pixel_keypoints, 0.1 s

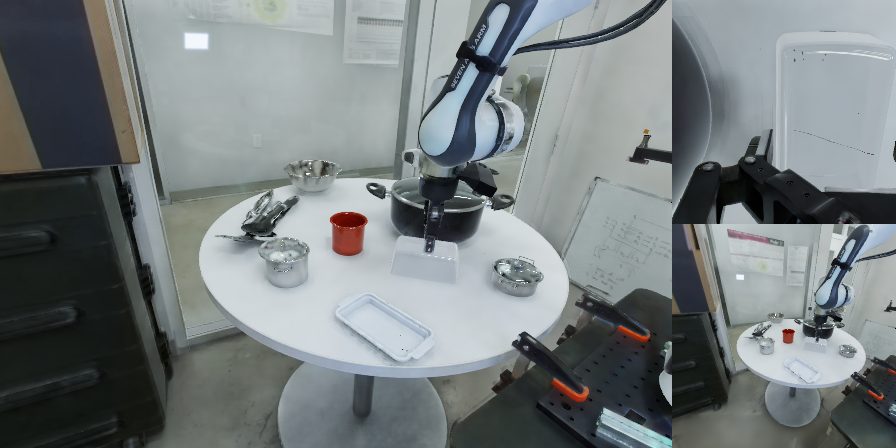R 203 42 784, -1 89 45, -25 43 -87, 82. Camera 449, 2 -90 -44

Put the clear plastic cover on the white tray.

R597453503590514502589547502
